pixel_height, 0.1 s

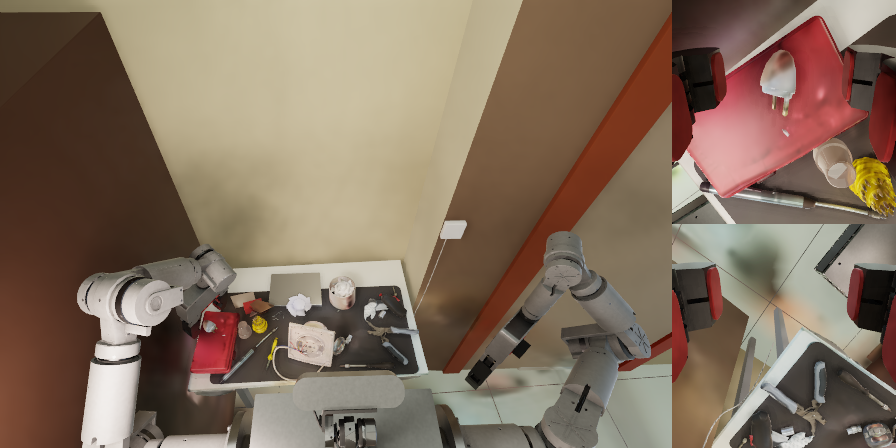R 451 1053 382, -5 100 -6, -77 -8 -64, 106. L -432 1157 582, -24 96 11, 56 5 83, 106. Camera 1259, 1 75 66, 100 -1 0

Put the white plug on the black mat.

R486367207500500500500 L207321089500504500498
